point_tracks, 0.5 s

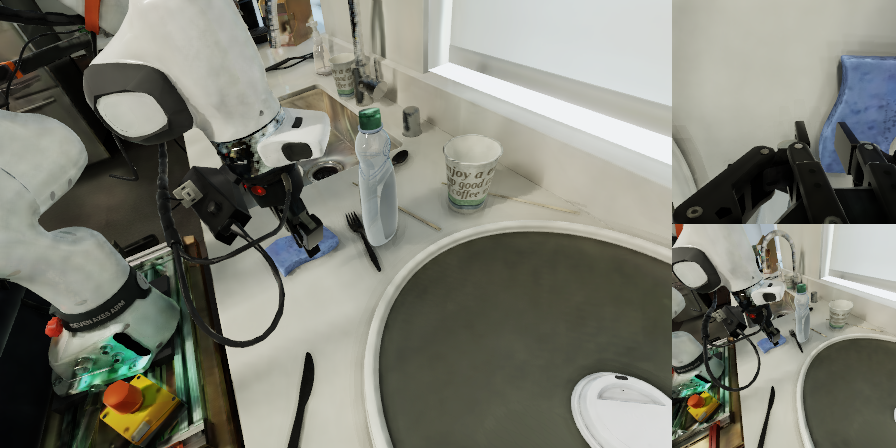R -45 31 510, 26 68 69, -60 -45 66, 26. Camera 415, -18 -72 -67
0: (277.5, 185.8, 0.427)
1: (315.3, 251.8, 0.494)
2: (299.3, 237.2, 0.525)

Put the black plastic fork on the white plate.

0: (305.2, 195.0, 0.402)
1: (345.7, 248.1, 0.486)
2: (318.7, 241.6, 0.506)
